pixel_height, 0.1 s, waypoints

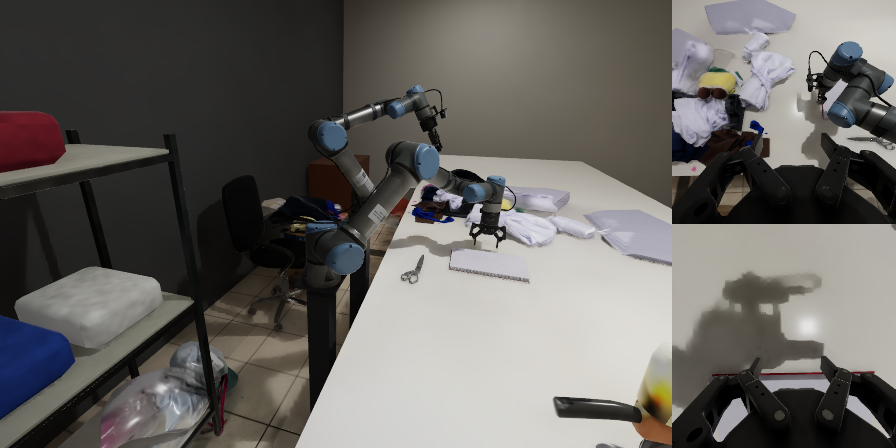R 680 639 1427, 0 100 0, 93 0 -36, 88. L 507 245 1685, 45 88 -15, -34 1 -94, 88. Camera 665, 0 35 94, 100 0 0

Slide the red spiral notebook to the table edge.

R485247021500500501500
